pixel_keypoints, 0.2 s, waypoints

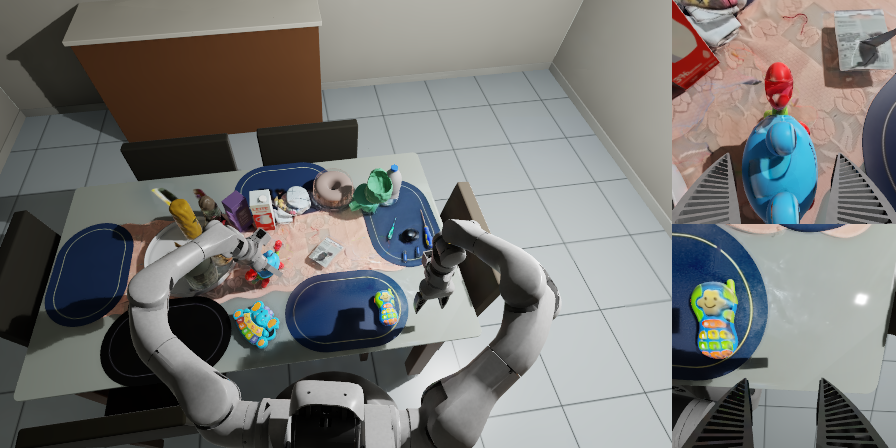R 313 280 1313, 3 65 76, 98 -16 10, 80. L -261 159 1482, 19 32 93, 81 49 -33, 118. Camera 1380, -1 -56 -83

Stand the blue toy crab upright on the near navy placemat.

R598596500577628500607620500 L420554507447579506418549508
